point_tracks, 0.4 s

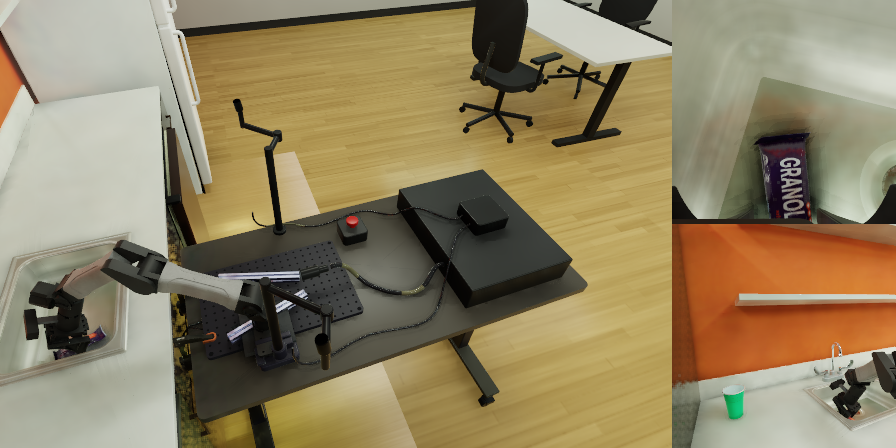R -765 361 1212, -39 83 39, -57 -55 61, 55. Camera 1117, 0 -72 -70
0: (87.2, 314.3, 1.165)
1: (83.6, 353.4, 1.189)
2: (79.2, 335.1, 1.235)

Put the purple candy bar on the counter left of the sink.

0: (87.9, 314.8, 1.168)
1: (83.6, 350.0, 1.202)
2: (80.9, 337.7, 1.232)
